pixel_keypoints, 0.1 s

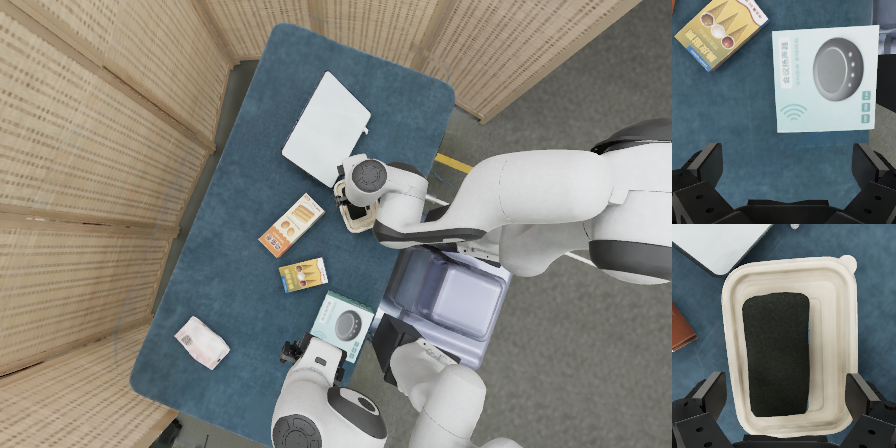R 67 -78 969, 0 6 100, 96 -28 2, 77. L -52 309 761, 0 4 100, 90 43 -2, 85. Camera 1098, 0 -5 -100

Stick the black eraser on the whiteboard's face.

R522454518504470516536456516
